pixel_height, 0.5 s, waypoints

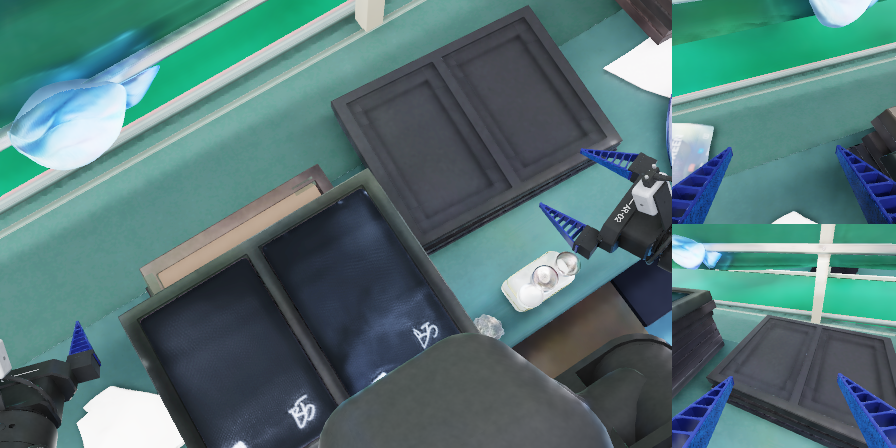R 330 905 325, -75 27 61, 63 -1 78, 103. L -395 897 100, -21 57 80, 97 -1 26, 103. Camera 1124, 0 96 28, 100 0 0

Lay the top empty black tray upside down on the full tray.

R545083212503541514500
